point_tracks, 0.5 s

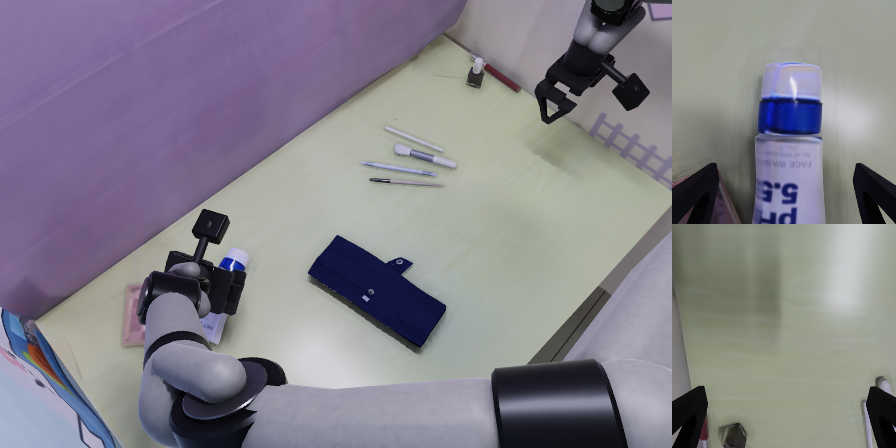R 391 -209 979, 0 51 86, -69 63 -36, 88. L -192 91 920, 17 4 98, 95 27 -17, 76. Camera 889, 0 -51 -86
0: (588.6, 49.5, 0.876)
1: (578.8, 86.2, 0.999)
2: (544.7, 120.6, 0.960)
10: (186.2, 285.1, 0.802)
11: (245.2, 288.9, 0.912)
12: (191.0, 271.7, 0.928)

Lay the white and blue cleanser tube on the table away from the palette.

0: (588.6, 49.6, 0.876)
1: (579.1, 85.9, 0.999)
2: (544.5, 120.9, 0.959)
10: (190.5, 288.6, 0.819)
11: (248.5, 291.9, 0.929)
12: (194.8, 274.4, 0.946)
